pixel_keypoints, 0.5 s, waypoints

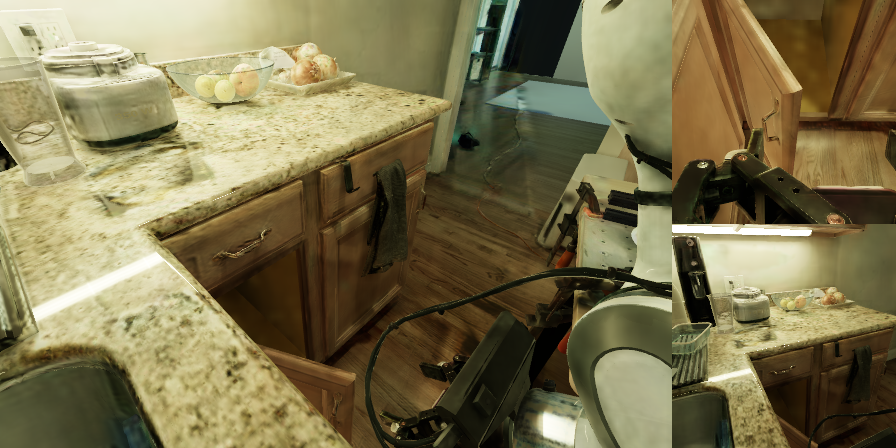R 94 232 437, -57 18 80, 70 -42 58, 88. Camera 261, 0 -81 -59

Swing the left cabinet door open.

done
